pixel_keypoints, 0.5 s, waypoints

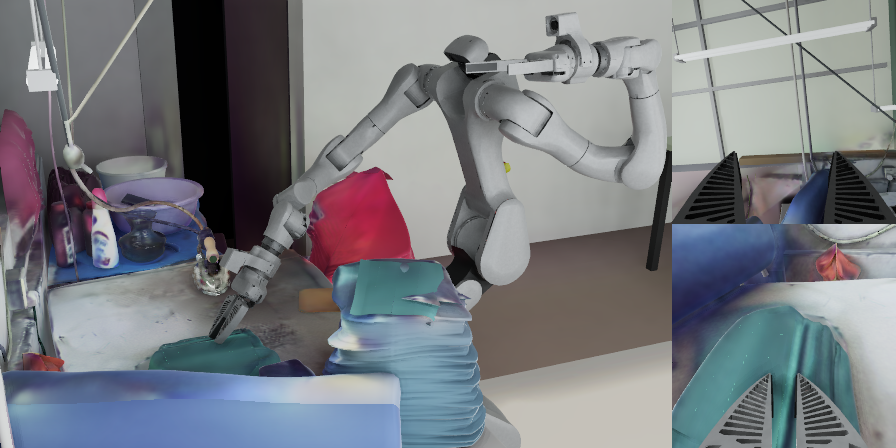R -289 271 1827, -51 85 -14, -52 -17 83, 30. L 293 -296 1426, -90 16 -40, -43 -20 88, 119. Camera 956, 0 -94 -34

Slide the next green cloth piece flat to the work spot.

R407603500383668507381664493 L703262500
